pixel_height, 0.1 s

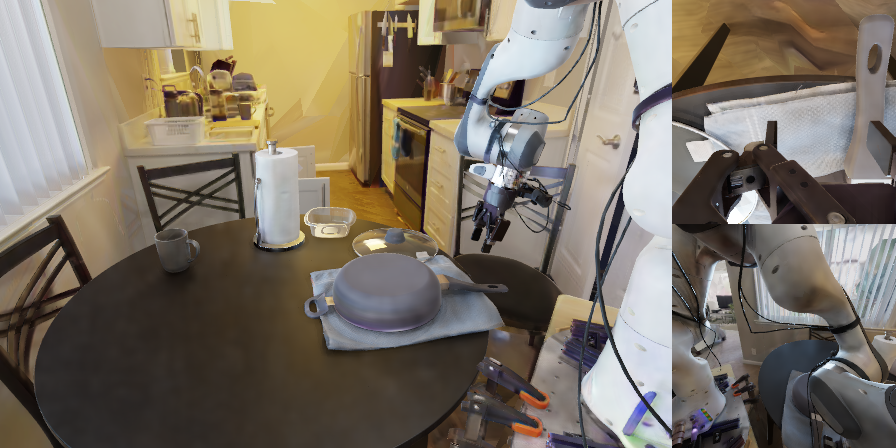R 369 465 929, -23 97 0, 6 1 -100, 67. Camera 568, -1 39 92, 100 2 0

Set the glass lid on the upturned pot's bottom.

R470239108497506496506
